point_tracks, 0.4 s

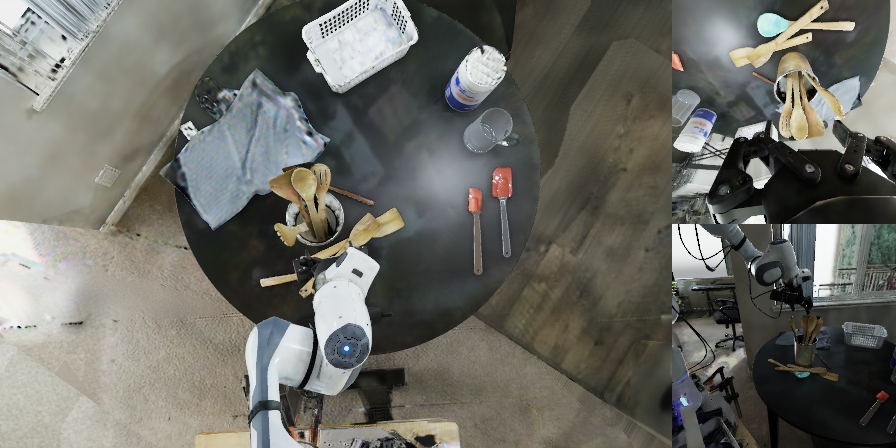R -15 52 1029, -10 -37 92, -98 18 -3, 87. Camera 1390, 0 -7 -100
0: (334.1, 275.1, 0.918)
1: (353.5, 243.9, 1.030)
2: (304.0, 253.2, 1.027)

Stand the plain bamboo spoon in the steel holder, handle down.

0: (334.3, 273.6, 0.919)
1: (353.5, 242.6, 1.031)
2: (304.0, 251.9, 1.028)
